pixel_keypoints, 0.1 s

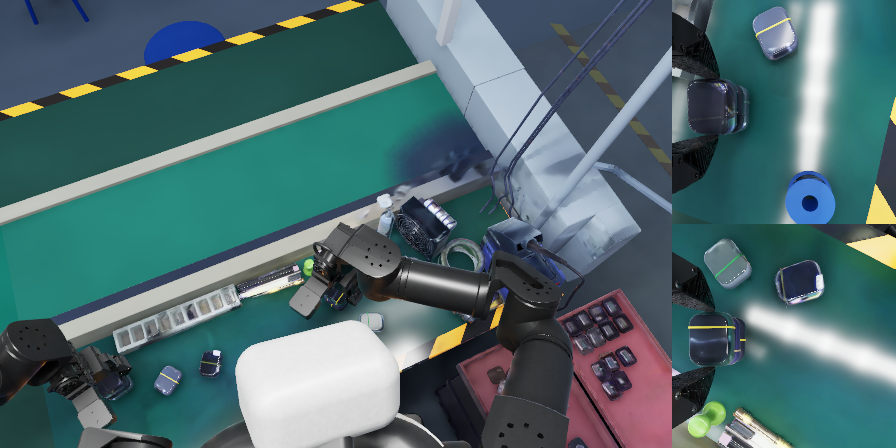R 4 152 1217, 0 42 91, -81 -53 25, 56. L -473 333 1135, 0 42 91, -80 55 -25, 56. Camera 1227, 0 -42 -91

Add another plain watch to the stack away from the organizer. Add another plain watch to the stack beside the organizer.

R502574501513613503491590500 L254723502264750504290723500
